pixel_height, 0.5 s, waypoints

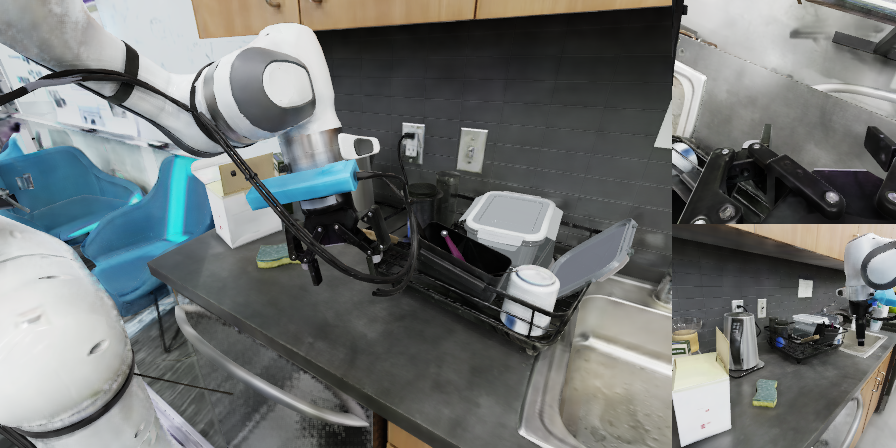R -4 326 422, 18 95 -27, -93 25 27, 88. Camera 501, -3 47 88, 100 6 0

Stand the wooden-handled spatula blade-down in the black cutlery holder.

R345246216525517492500
